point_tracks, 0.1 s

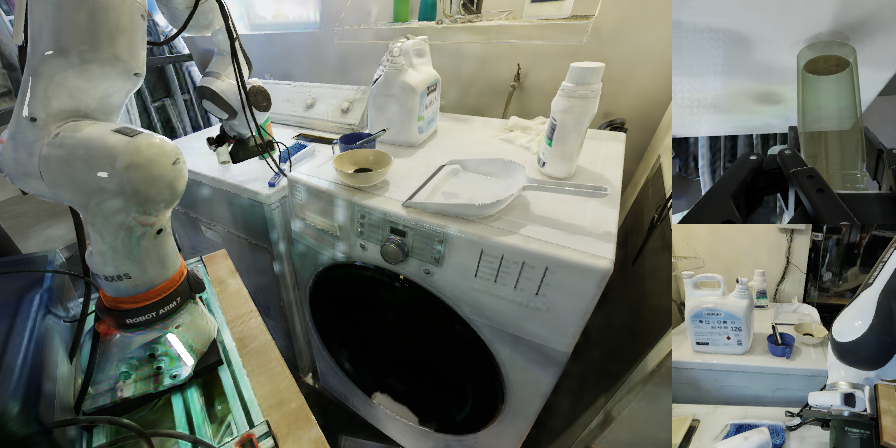R -385 -260 1089, -57 16 81, -70 41 -58, 47. Camera 357, -7 -83 -56
0: (232.0, 132.2, 0.993)
1: (229.6, 143.5, 1.109)
2: (211.6, 149.0, 1.070)

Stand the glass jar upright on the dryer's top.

0: (233.2, 135.7, 0.991)
1: (227.1, 149.3, 1.097)
2: (220.0, 151.6, 1.083)
